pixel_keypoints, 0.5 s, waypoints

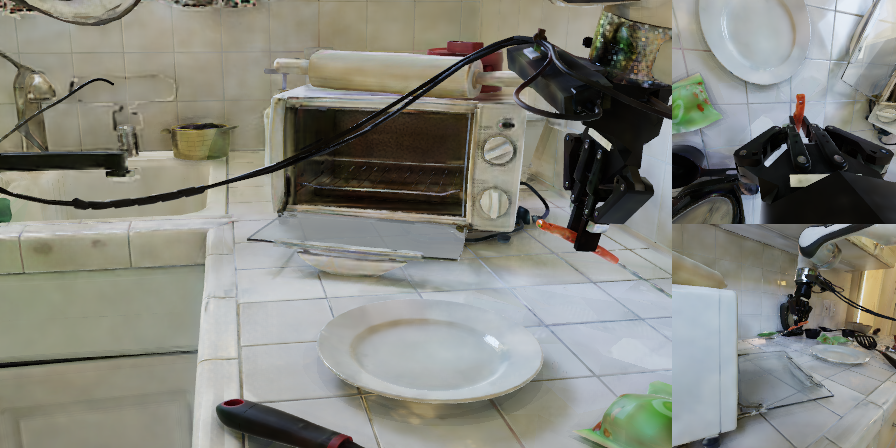R 249 10 728, -13 88 46, -14 -48 87, 17. Camera 330, 0 -96 -29

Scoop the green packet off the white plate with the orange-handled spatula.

R785343494752519506744504486
